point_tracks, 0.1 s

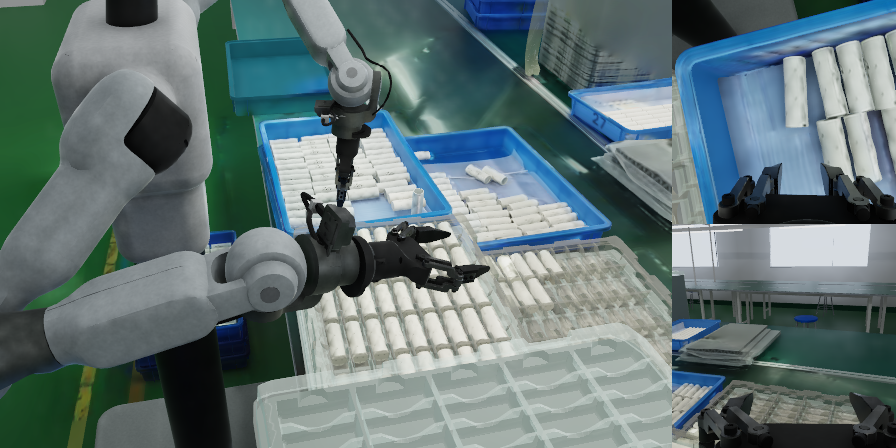R 182 38 908, 86 -6 50, 46 50 -73, 89. L 9 -50 1464, -11 83 55, 3 -55 84, 38. Camera 926, 0 -82 -57
0: (395.8, 258.7, 0.848)
1: (443.4, 231.3, 0.948)
2: (491.0, 273.0, 0.868)
10: (346.4, 154.3, 1.399)
11: (340.2, 195.0, 1.489)
12: (339.7, 208.5, 1.440)

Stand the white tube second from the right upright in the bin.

10: (346.9, 155.5, 1.398)
11: (336.0, 195.0, 1.488)
12: (335.8, 209.0, 1.439)
